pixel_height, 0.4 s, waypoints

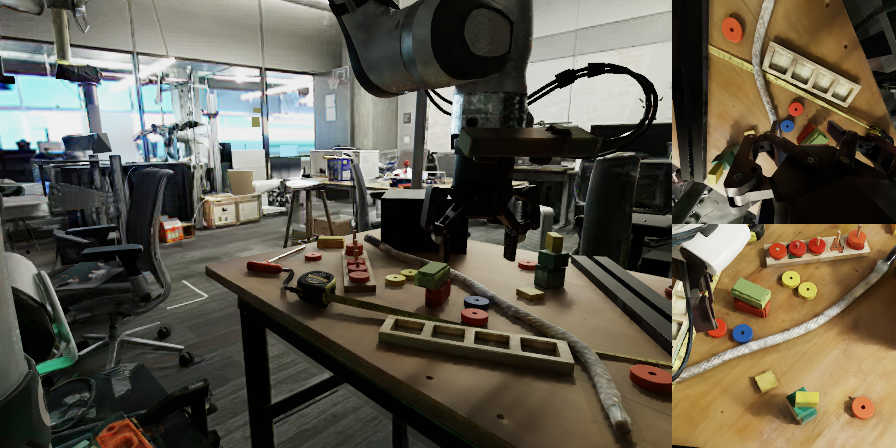R 190 162 519, 0 100 0, -100 0 -4, 80. Camera 248, 0 20 98, 100 2 0

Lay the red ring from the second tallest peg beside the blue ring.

R476260088500500500501
